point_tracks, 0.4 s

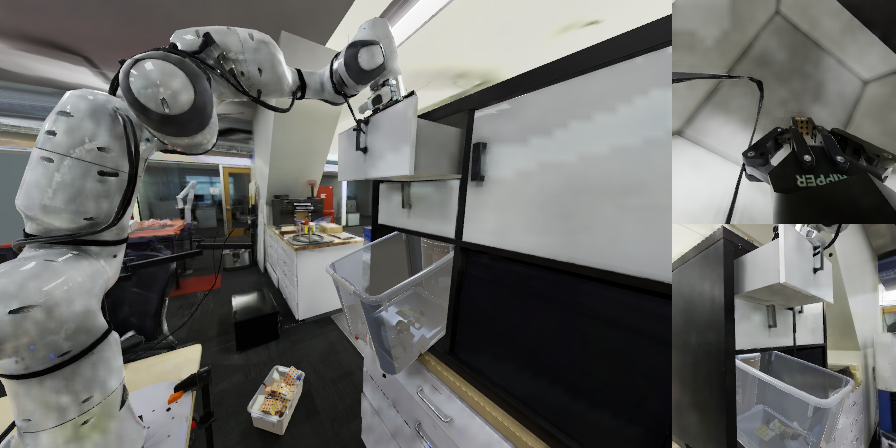R 215 -195 627, 37 84 39, 84 -12 -53, 24. Camera 523, 1 -99 -15
0: (395.5, 120.9, 0.580)
1: (398.3, 163.2, 0.639)
2: (412.9, 159.1, 0.615)

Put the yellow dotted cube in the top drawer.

0: (395.4, 122.5, 0.581)
1: (394.9, 165.5, 0.645)
2: (415.8, 159.8, 0.611)
